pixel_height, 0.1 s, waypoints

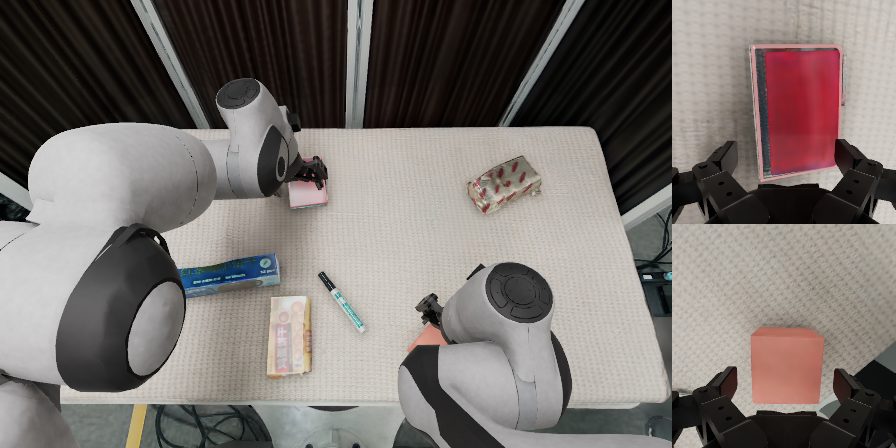R 196 775 111, 1 100 0, 71 -1 -71, 85. L -80 842 438, 20 98 2, 97 -20 9, 85. Camera 872, 0 92 39, 100 0 0

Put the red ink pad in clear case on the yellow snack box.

R448340093500500501501 L301189023500499499500
